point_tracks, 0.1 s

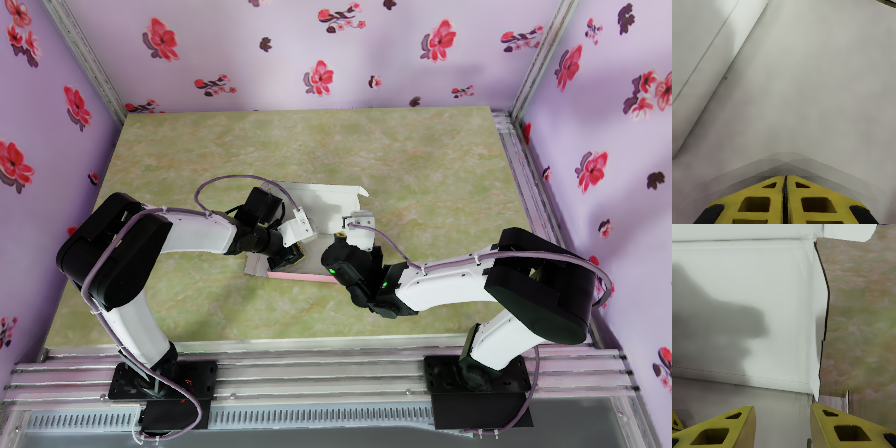R 31 24 868, -12 -53 84, 99 -5 11, 26. L -84 66 951, 55 25 80, 37 79 -50, 0. Camera 848, -1 -54 -84
0: (360.2, 270.1, 0.767)
1: (340.1, 235.6, 0.865)
2: (361.1, 234.5, 0.870)
10: (265.2, 241.4, 0.855)
11: (301.6, 255.7, 0.946)
12: (298.8, 248.7, 0.956)

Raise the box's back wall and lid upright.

0: (363.4, 275.1, 0.749)
1: (348.4, 252.6, 0.865)
2: (372.4, 252.4, 0.864)
10: (263.8, 243.6, 0.859)
11: (299.1, 259.0, 0.950)
12: (296.4, 252.1, 0.960)
